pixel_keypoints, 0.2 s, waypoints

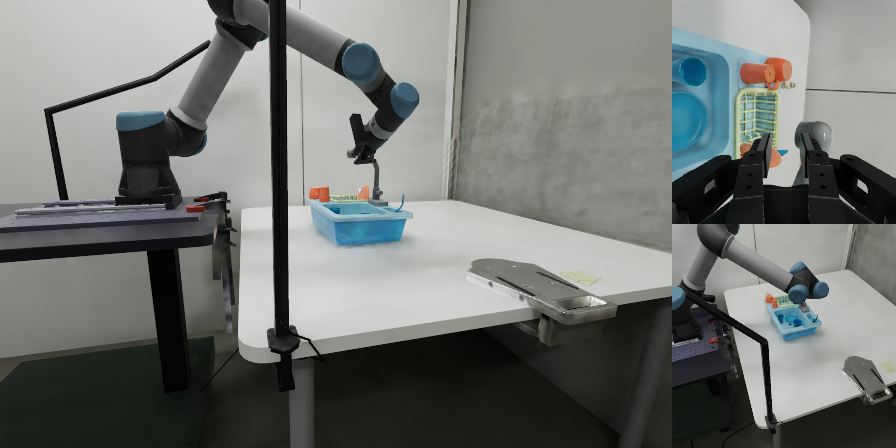R 70 -222 1052, -36 32 88, -20 -94 26, 26. Camera 290, 1 -97 -23

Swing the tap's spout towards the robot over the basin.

R535366509520406509517388508
